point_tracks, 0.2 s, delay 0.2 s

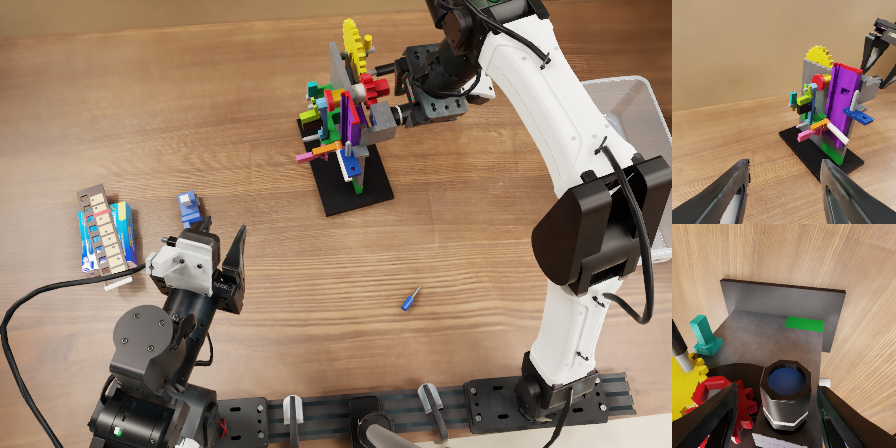R 104 -169 806, -32 23 92, 26 95 -14, 49. L -141 9 691, 26 -84 48, 97 24 -10, 44. Camera 891, -1 -37 -93
0: (448.8, 67.7, 0.695)
1: (400.7, 85.8, 0.811)
2: (414.0, 129.9, 0.801)
10: (185.7, 320.0, 0.634)
11: (247.4, 237.6, 0.688)
12: (199.2, 225.3, 0.695)

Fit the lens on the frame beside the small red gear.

0: (467.4, 102.1, 0.676)
1: (410.5, 88.9, 0.780)
2: (420.8, 137.4, 0.792)
10: (185.9, 320.0, 0.634)
11: (247.8, 237.6, 0.688)
12: (199.1, 225.2, 0.695)
